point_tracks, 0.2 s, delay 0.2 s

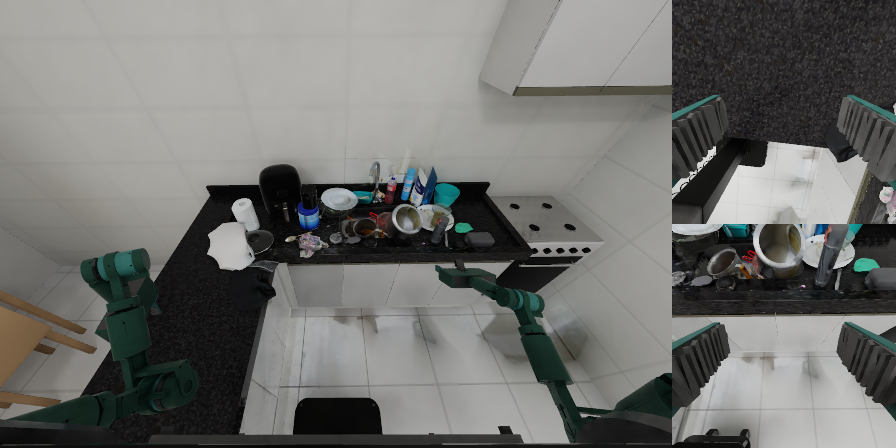R 459 182 892, -1 -6 100, 100 -1 1, 80. L -559 306 654, -19 71 68, -14 -71 69, 80. Base. Head 0 45. Camera 1041, -1 -71 -71
0: (466.0, 277.6, 0.772)
1: (436.0, 268.6, 0.891)
2: (460.4, 268.4, 0.892)
10: (131.6, 308.3, 0.572)
11: (156.7, 309.7, 0.689)
12: (141.5, 344.2, 0.619)
base: (0.000, 0.000, 0.000)
head: (0.000, 0.781)

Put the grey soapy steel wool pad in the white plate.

0: (466.1, 277.7, 0.772)
1: (436.1, 268.7, 0.891)
2: (460.4, 268.5, 0.892)
10: (131.7, 308.4, 0.573)
11: (156.7, 309.8, 0.689)
12: (141.5, 344.2, 0.620)
base: (0.020, -0.005, -0.023)
